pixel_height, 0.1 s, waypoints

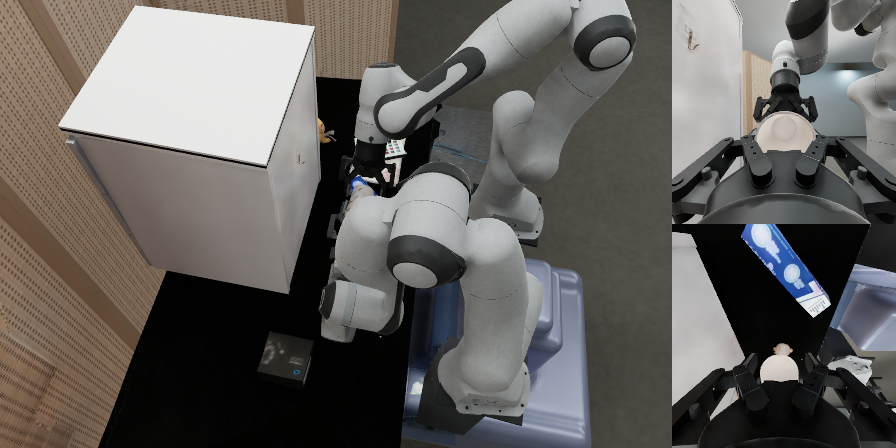R 72 1122 768, -10 87 -49, 98 1 -19, 75. L 60 1106 720, 18 -26 95, 98 1 -19, 63. Camera 1317, 0 85 52, 100 0 0

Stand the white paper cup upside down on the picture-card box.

R362201184499500499501 L361207210498500499501
